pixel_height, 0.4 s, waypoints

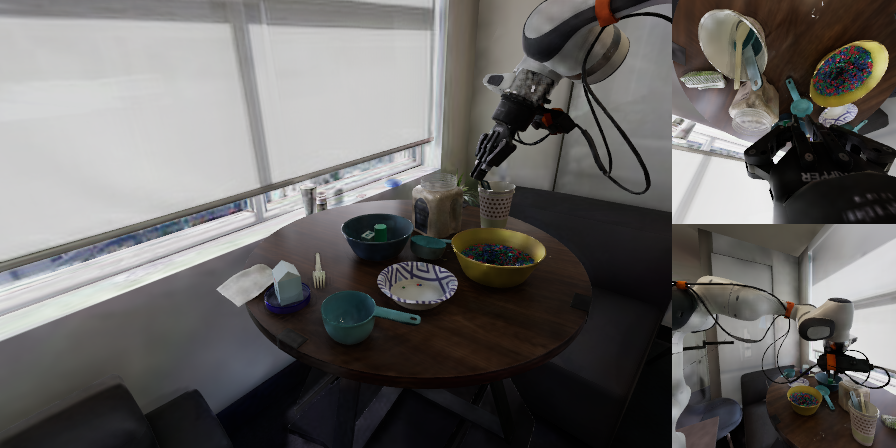R 305 222 760, -46 89 -1, -3 -2 -100, 18. Camera 406, -3 39 92, 100 7 0

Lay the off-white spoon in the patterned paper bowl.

R488163181498486506499
